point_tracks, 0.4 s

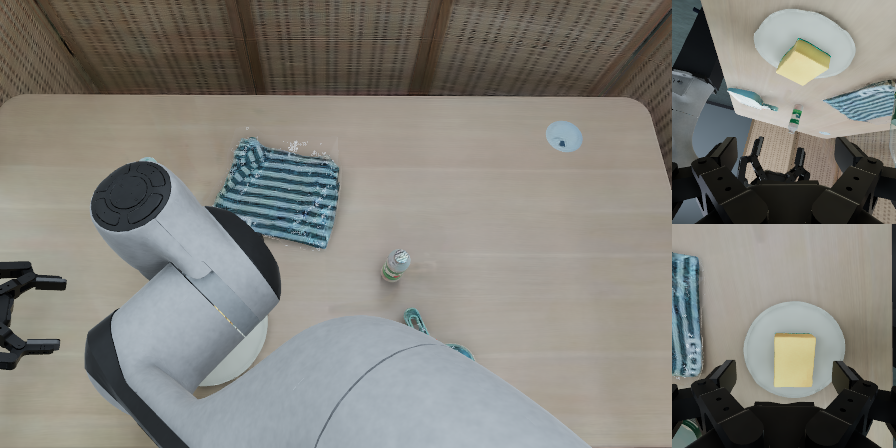R -172 98 713, -1 37 93, -16 91 -37, 85. L -382 123 681, 87 11 49, -22 -79 57, 85. Camera 896, 1 -37 -93
0: (194.8, 267.8, 0.602)
1: (225.1, 257.9, 0.733)
2: (206.9, 328.4, 0.694)
10: (-51.1, 311.5, 0.622)
11: (61.6, 280.7, 0.711)
12: (53.9, 349.5, 0.651)

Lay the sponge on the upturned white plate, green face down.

0: (195.9, 267.3, 0.600)
1: (225.6, 257.4, 0.731)
2: (207.3, 328.1, 0.692)
10: (-51.0, 311.2, 0.623)
11: (61.6, 280.4, 0.711)
12: (53.9, 349.1, 0.651)
